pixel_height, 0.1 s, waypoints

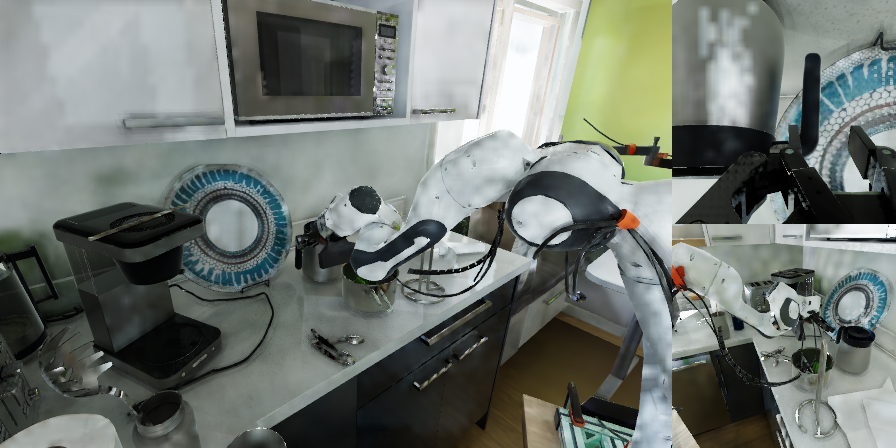R -85 413 895, -44 62 65, -84 -4 -54, 41. Camera 574, 0 36 93, 100 0 0

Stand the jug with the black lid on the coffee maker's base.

R304248142500500501495
